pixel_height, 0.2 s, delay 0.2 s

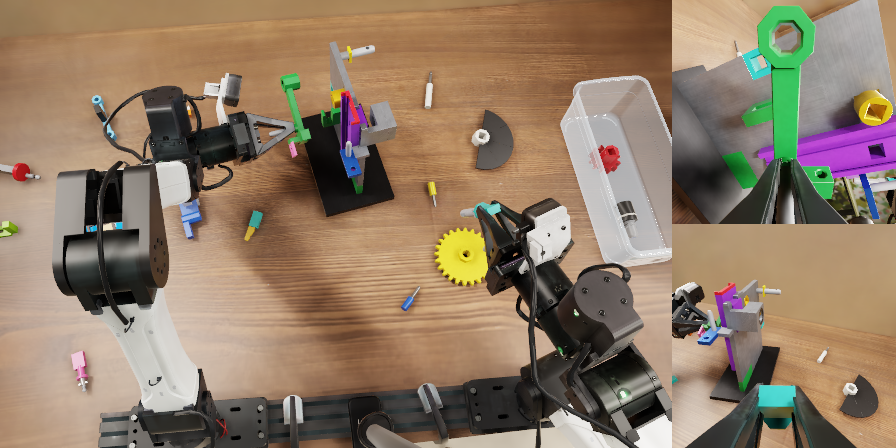R 194 651 275, -41 15 90, 91 0 42, 18. L -84 759 466, 93 14 35, 26 -91 -32, 7. Camera 891, -1 93 37, 100 1 0

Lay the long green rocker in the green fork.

R490213239500500500482 L306131130485507484493
